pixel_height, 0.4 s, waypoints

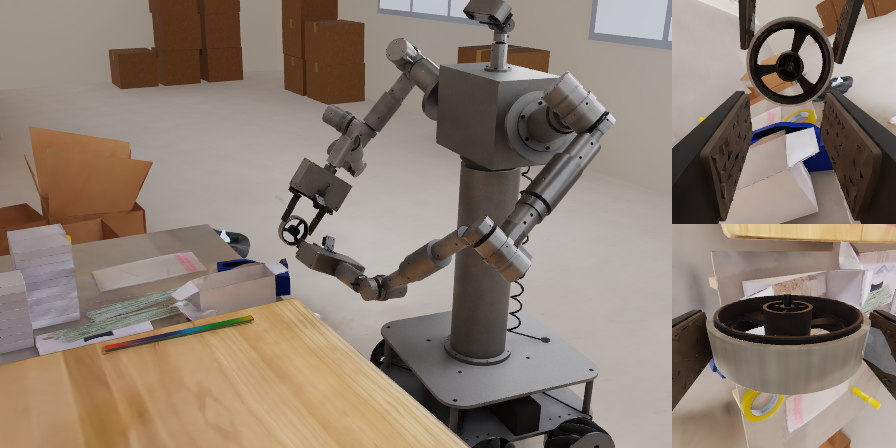R -101 670 1839, -51 82 -25, -74 -57 -36, 77. L -72 698 1740, -49 0 87, 78 45 43, 35. Camera 908, 0 34 94, 100 0 0

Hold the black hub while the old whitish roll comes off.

R298224238500500500489 L298234219493507513499
